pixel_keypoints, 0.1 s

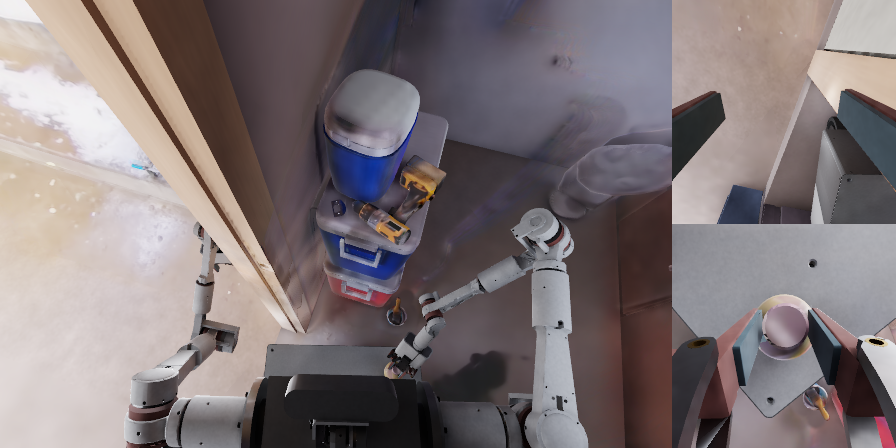R 199 483 1140, -22 68 70, -76 -57 31, 35. L -385 167 1256, 0 49 87, 100 1 0, 78. Camera 1716, -2 -46 -89

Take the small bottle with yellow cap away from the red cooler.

R573695500572733494548703506 L386548500
